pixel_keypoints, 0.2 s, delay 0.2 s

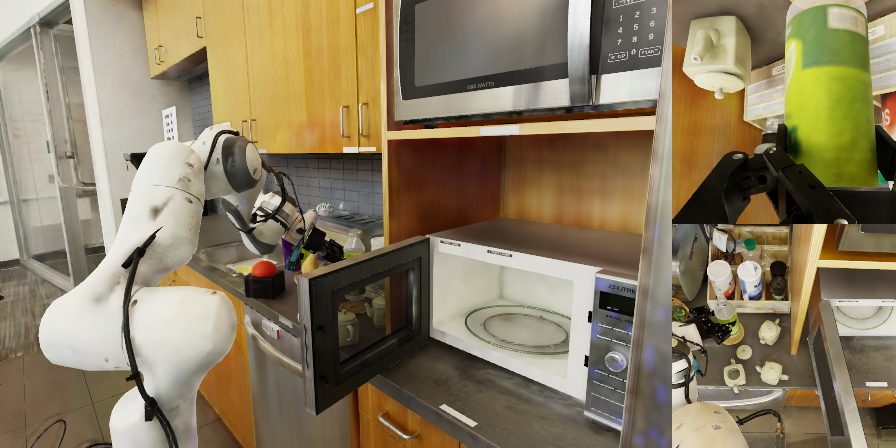R 53 119 1267, 86 52 4, 8 -20 98, 61. Camera 504, -4 -98 -19

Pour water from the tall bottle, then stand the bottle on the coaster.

R483537509517569525518563495
